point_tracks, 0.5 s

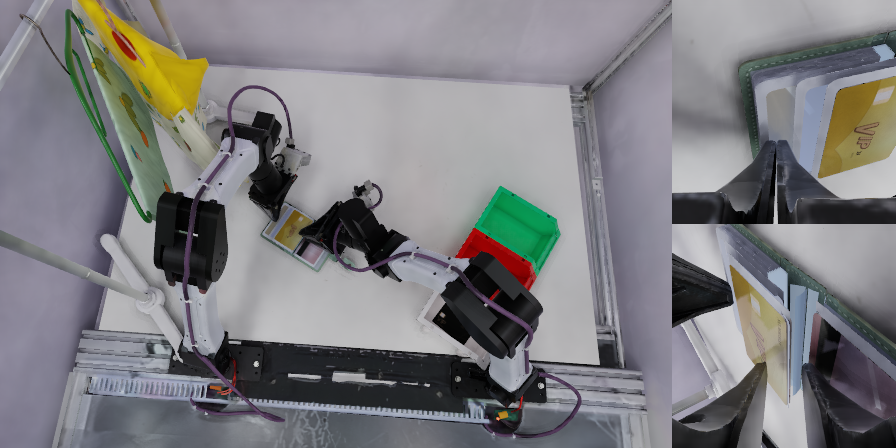R -64 21 971, -67 -25 70, 50 54 68, 20. L -142 -22 988, 25 44 86, 80 41 -44, 0. Camera 966, 0 -28 -96
0: (344.0, 247.8, 0.888)
1: (303.6, 228.4, 0.958)
2: (313.1, 237.5, 0.985)
10: (254.8, 188.3, 0.885)
11: (279.0, 216.2, 0.984)
12: (272.8, 212.9, 0.993)

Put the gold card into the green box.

0: (343.5, 247.4, 0.889)
1: (305.4, 230.2, 0.966)
2: (310.5, 235.0, 0.980)
10: (255.0, 190.8, 0.891)
11: (279.0, 218.3, 0.990)
12: (272.7, 214.9, 0.999)
